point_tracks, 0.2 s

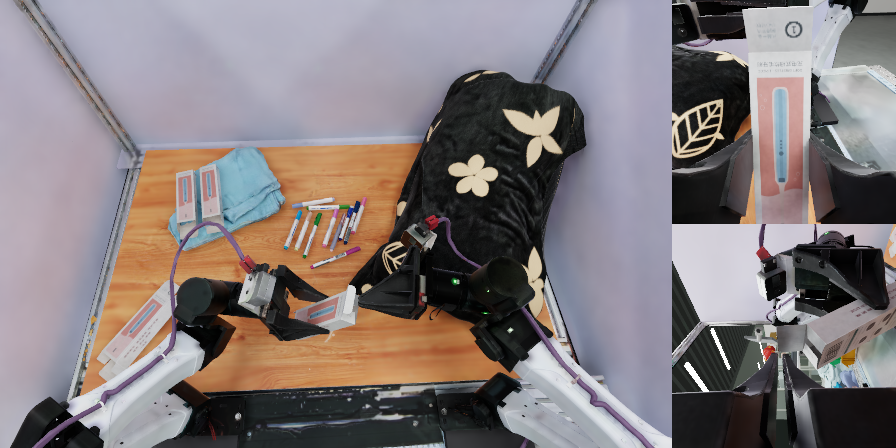R 46 110 560, -99 -16 -1, -9 53 84, 3. L -18 155 635, 98 6 -18, -15 85 -51, 48. Camera 902, 1 -49 -87
0: (445.3, 310.2, 0.561)
1: (368.0, 294.7, 0.550)
2: (365.5, 300.2, 0.569)
10: (259.0, 307.6, 0.657)
11: (322.0, 334.8, 0.618)
12: (328.5, 296.2, 0.652)

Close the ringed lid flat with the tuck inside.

0: (443.2, 301.1, 0.529)
1: (359.0, 289.5, 0.535)
2: (359.2, 294.5, 0.553)
10: (259.0, 307.7, 0.657)
11: (322.5, 331.7, 0.621)
12: (328.0, 299.1, 0.650)
